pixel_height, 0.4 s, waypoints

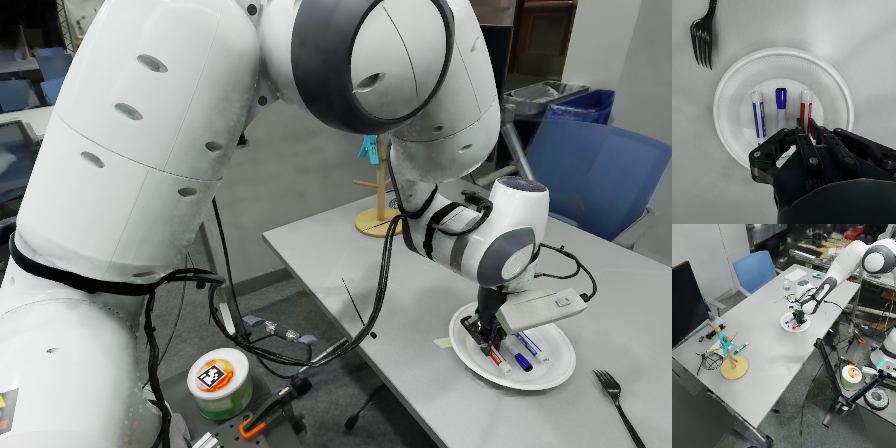R 260 601 526, 0 100 0, -96 0 -28, 17. Camera 622, -3 51 86, 100 6 0

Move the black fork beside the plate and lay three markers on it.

R490347021500500500513
